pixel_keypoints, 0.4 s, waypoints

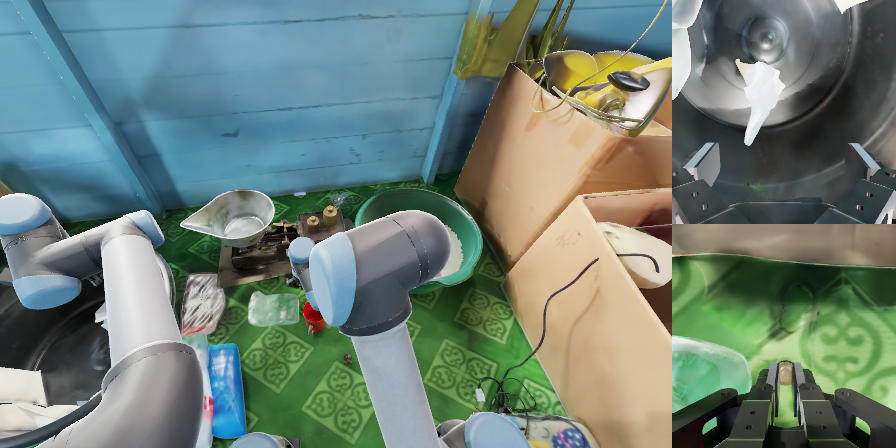R -106 218 1069, -5 52 86, 97 -18 17, 9. L -632 131 738, -33 52 79, -94 -23 -24, 85. Camera 1008, 1 -66 -75

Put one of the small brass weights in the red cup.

R478581329476603347481602346 L223548500215574499268586501
